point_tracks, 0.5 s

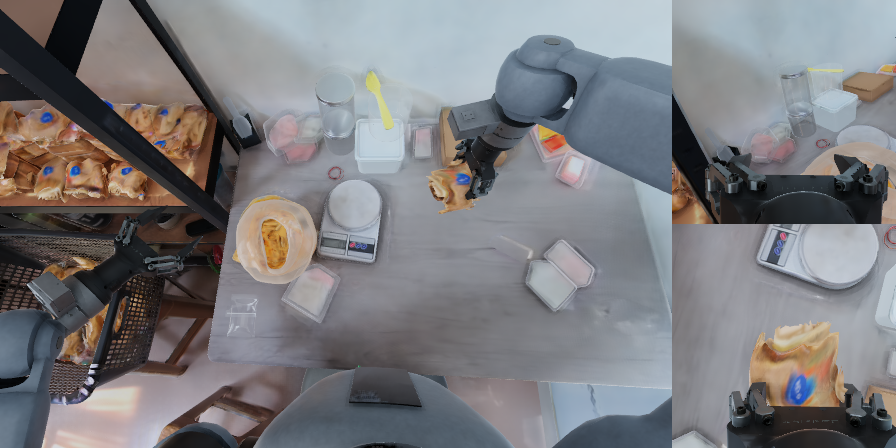R 264 -83 716, 1 36 93, -18 -92 36, 69. L -297 -4 660, 55 -59 59, 77 64 -7, 91. Camera 873, -10 -33 -94
0: (483.0, 153.2, 0.604)
1: (467.5, 203.4, 0.700)
2: (454.2, 166.7, 0.732)
10: (127.9, 262.6, 0.589)
11: (204.9, 240.2, 0.656)
12: (162.9, 203.9, 0.664)

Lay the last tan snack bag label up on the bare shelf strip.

0: (397.0, 164.3, 0.602)
1: (391.5, 199.6, 0.711)
2: (381.8, 180.3, 0.723)
10: (181.2, 248.3, 0.576)
11: (255.8, 240.4, 0.649)
12: (220.3, 197.4, 0.662)
